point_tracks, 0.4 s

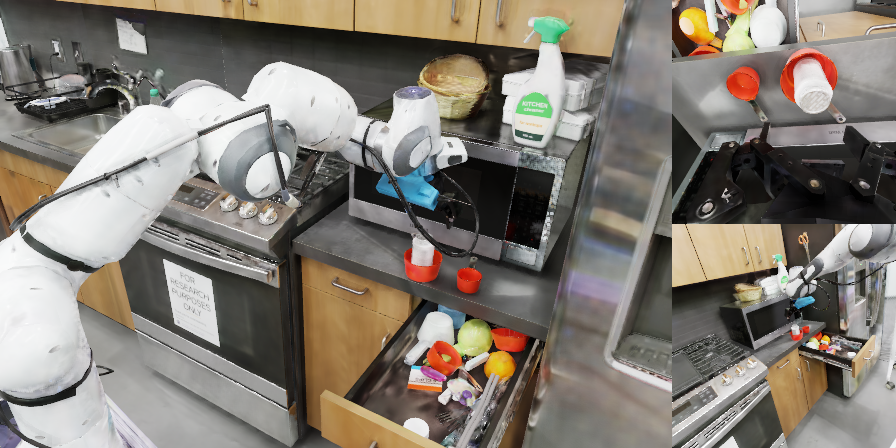R 227 -6 1232, 23 71 66, -74 -31 59, 88. Camera 736, 0 -88 -48
0: (427.2, 181.8, 1.153)
1: (453.6, 228.5, 1.200)
2: (414.0, 214.4, 1.265)

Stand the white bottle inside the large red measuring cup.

0: (415.8, 172.0, 1.075)
1: (442.3, 223.7, 1.122)
2: (400.5, 208.1, 1.185)
